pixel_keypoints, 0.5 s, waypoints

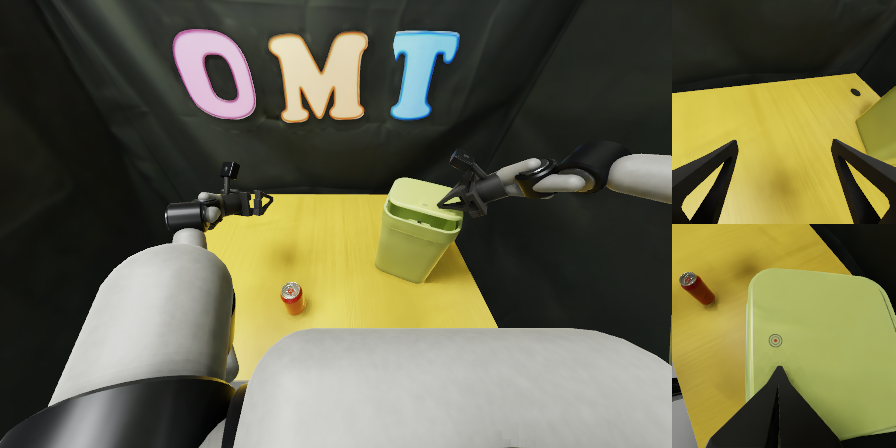R 274 -49 546, -60 27 75, 48 -63 61, 0. L -238 -78 654, 43 -25 87, 90 12 -42, 88. Base. Camera 692, 1 -70 -72

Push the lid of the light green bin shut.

R651456524599485521600478520 L389472500438464497410461503 B500500500
